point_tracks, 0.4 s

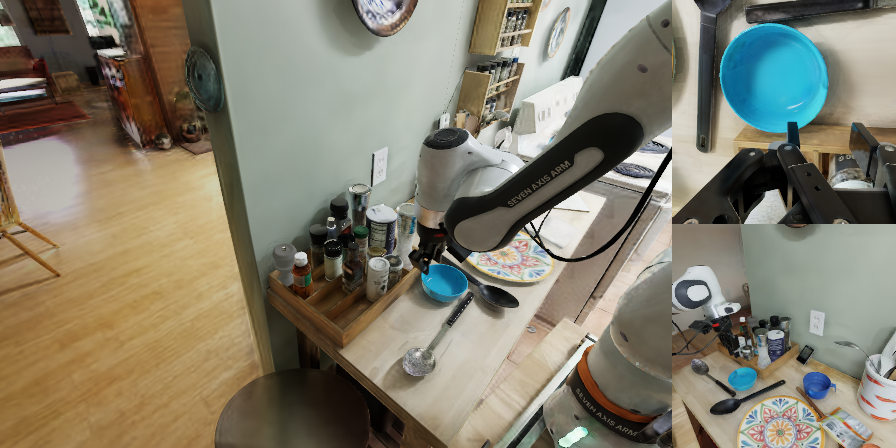R 223 94 783, 14 68 72, -73 56 -39, 43. Camera 644, 0 -82 -57
0: (434.7, 229.6, 0.697)
1: (438.9, 255.8, 0.795)
2: (422.4, 272.0, 0.771)

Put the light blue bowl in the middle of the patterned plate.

0: (438.2, 239.3, 0.690)
1: (442.0, 263.2, 0.790)
2: (425.3, 279.6, 0.767)
